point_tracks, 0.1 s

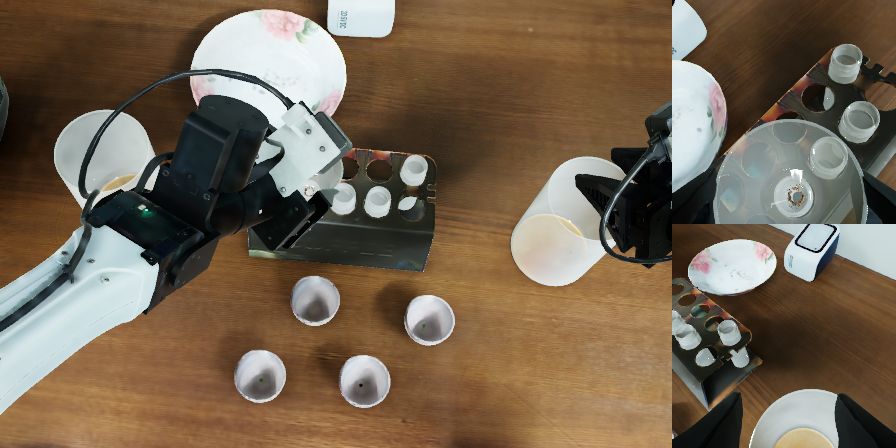R 256 -49 711, -57 -45 69, 79 -53 30, 45. L -30 -54 778, 51 -25 82, 62 77 -15, 65. Camera 856, 4 -38 -92
0: (721.8, 229.5, 0.628)
1: (581.5, 189.6, 0.701)
2: (628.5, 154.7, 0.721)
10: (235.6, 197.5, 0.680)
11: (332.9, 203.3, 0.772)
12: (282.5, 141.3, 0.785)

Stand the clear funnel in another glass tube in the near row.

0: (721.9, 229.3, 0.628)
1: (581.2, 189.8, 0.701)
2: (628.8, 154.4, 0.721)
10: (235.2, 197.2, 0.680)
11: (332.1, 202.4, 0.772)
12: (282.6, 141.5, 0.785)
